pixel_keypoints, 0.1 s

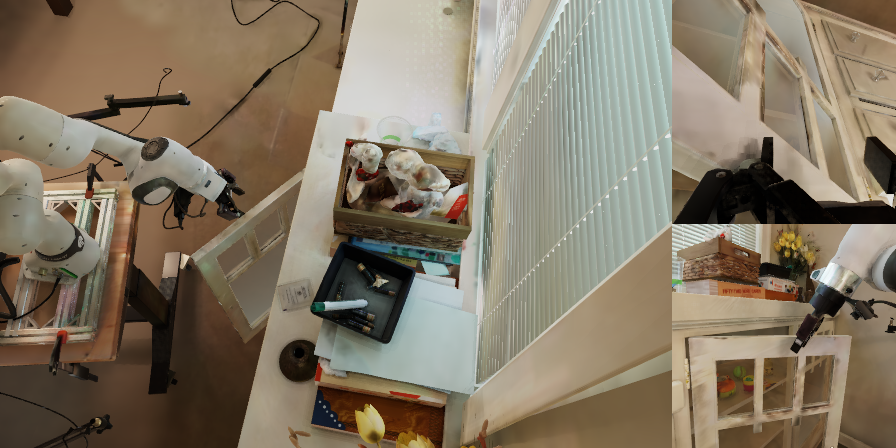R -271 -57 1457, 44 35 83, -12 -89 44, 70. Camera 1150, 1 -45 -89

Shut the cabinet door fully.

R392464496420511493419467496
